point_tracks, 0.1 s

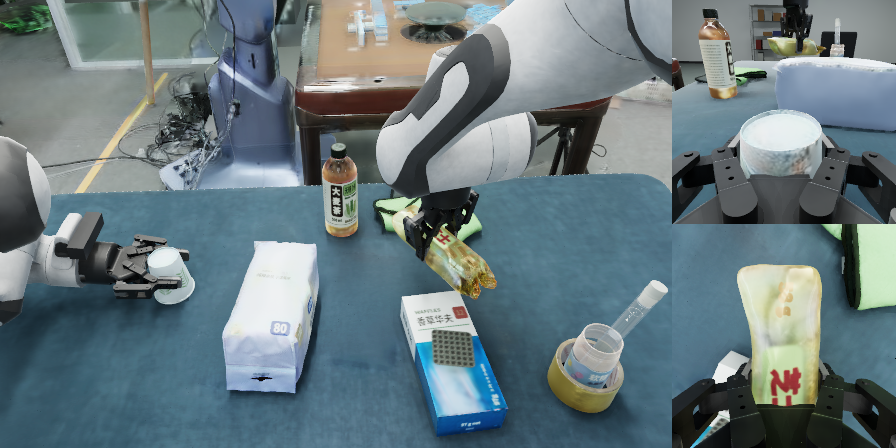R 166 36 813, 3 74 67, 83 -39 39, 48. L -281 79 875, 99 8 11, 3 65 -76, 58. Camera 676, -3 -76 -65
0: (444.7, 188.0, 0.733)
1: (420.7, 254.1, 0.800)
2: (451.9, 237.3, 0.826)
10: (107.2, 263.6, 0.862)
11: (173.0, 284.7, 0.846)
12: (182.1, 253.3, 0.905)

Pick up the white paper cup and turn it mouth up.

0: (420.2, 181.0, 0.709)
1: (396.4, 249.4, 0.776)
2: (432.4, 235.5, 0.798)
10: (107.3, 263.6, 0.862)
11: (173.0, 284.6, 0.846)
12: (182.2, 253.3, 0.905)
